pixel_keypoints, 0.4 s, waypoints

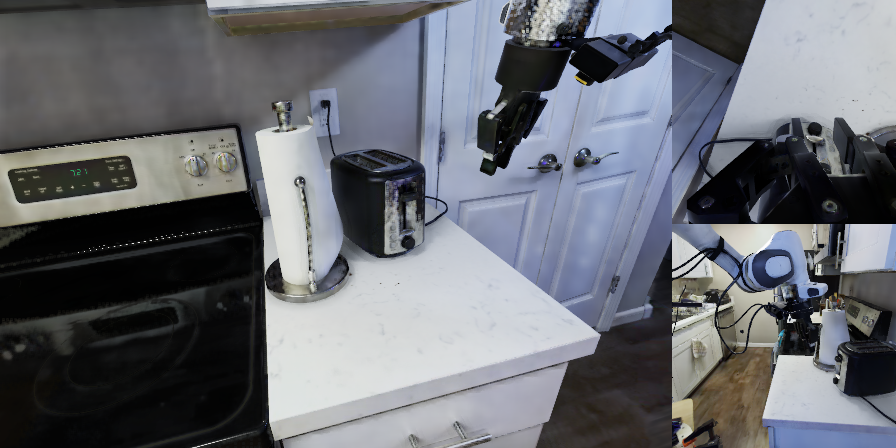R 245 -94 488, -1 78 63, -79 38 -48, 31. Camera 382, -8 -89 -44

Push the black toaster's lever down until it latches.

R627311588601407589592410627
